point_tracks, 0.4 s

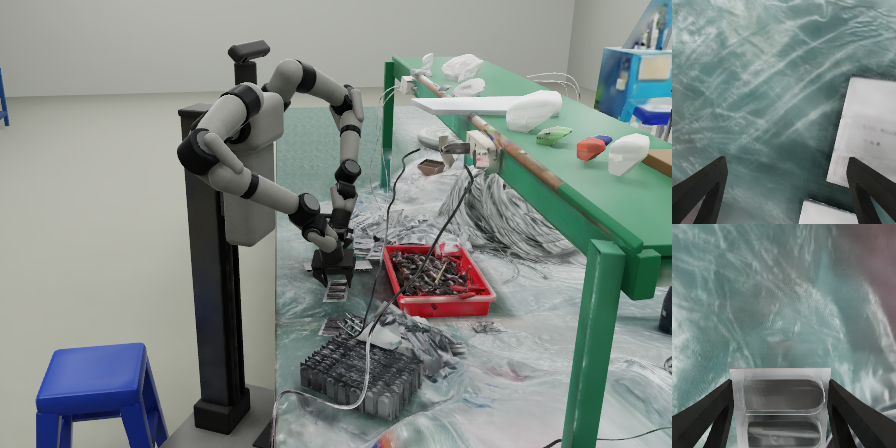R 5 153 1814, 15 77 62, 98 -3 -20, 58. L -18 90 2013, -27 96 -2, -32 -8 94, 75. Camera 840, 0 -94 -34
0: (330.7, 248.4, 1.740)
1: (323.4, 283.6, 1.821)
2: (352.8, 283.1, 1.806)
10: (341.2, 215.1, 2.015)
11: (324.6, 253.5, 2.058)
12: (335.0, 257.4, 1.968)

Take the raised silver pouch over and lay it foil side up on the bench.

0: (327.3, 249.9, 1.722)
1: (325.3, 275.6, 1.825)
2: (352.7, 273.8, 1.808)
10: (351.6, 216.1, 2.016)
11: (328.0, 253.8, 2.032)
12: (343.6, 254.1, 1.946)
